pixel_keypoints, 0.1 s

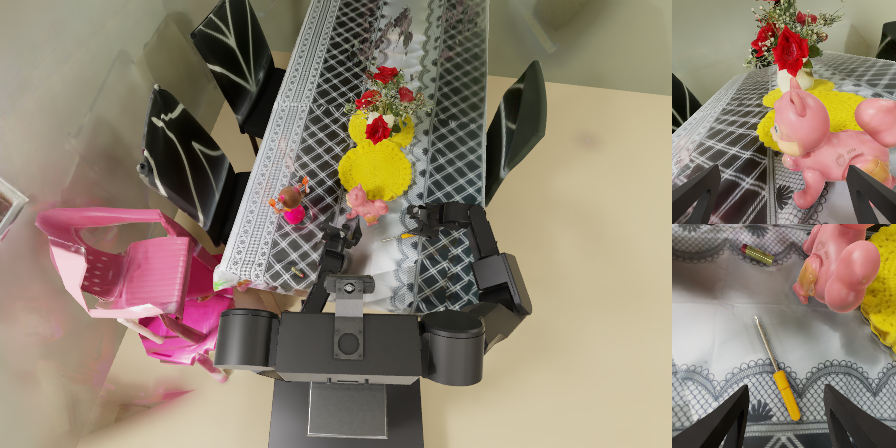R 248 4 1320, -57 18 80, 17 -93 33, 50. L 29 -22 1332, 27 -85 45, 93 34 9, 86. Camera 1281, -2 -47 -88

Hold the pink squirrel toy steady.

R600478525577515519573490521 L505530514529491513502476514
